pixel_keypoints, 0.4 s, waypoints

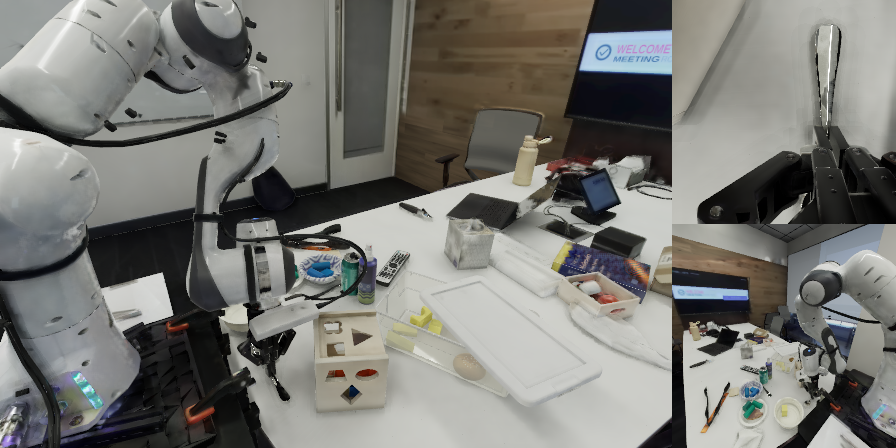R -145 324 773, 4 96 26, -82 18 -54, 7. Camera 655, 0 -90 -45

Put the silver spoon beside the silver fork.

R439582490447655486438658494
